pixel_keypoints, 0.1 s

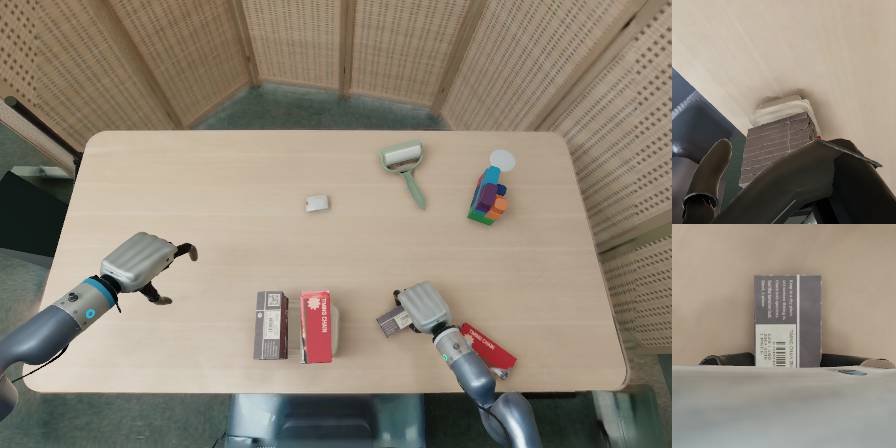R 167 216 866, -30 50 81, -48 -81 32, 46, tips -19 94 119, -37 131 137, -41 83 88, -49 72 69, -62 80 53. L -298 103 696, 43 50 75, 41 -85 33, 78, tips 17 76 132, 31 140 140, 31 77 82, 45 70 68, 61 81 61. Camera 897, 0 -36 -93

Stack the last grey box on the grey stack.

R597610492576648497565622490t500499501r500500500 L290539500359544501329618499t500500500i500500500
